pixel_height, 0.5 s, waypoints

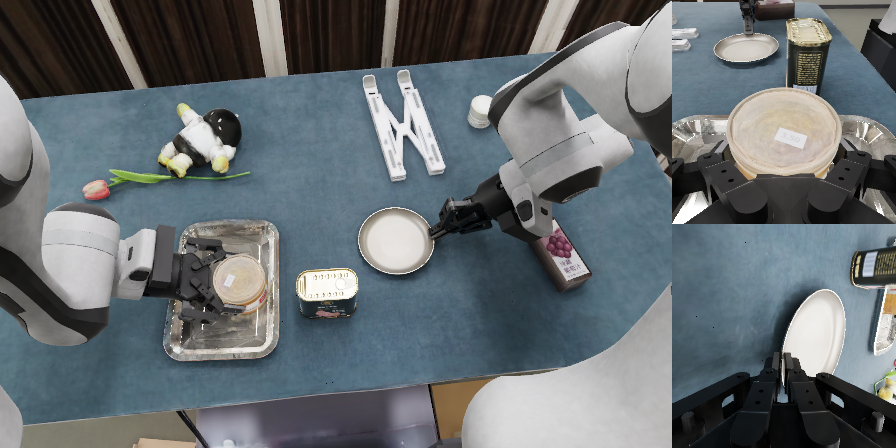R 182 794 428, -68 73 -10, -72 -68 -11, 3. L -170 785 321, 87 50 7, 8 0 -100, 80. Camera 824, -1 87 49, 100 1 0

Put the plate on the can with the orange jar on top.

R441223064500500501497 L236275081500503500460
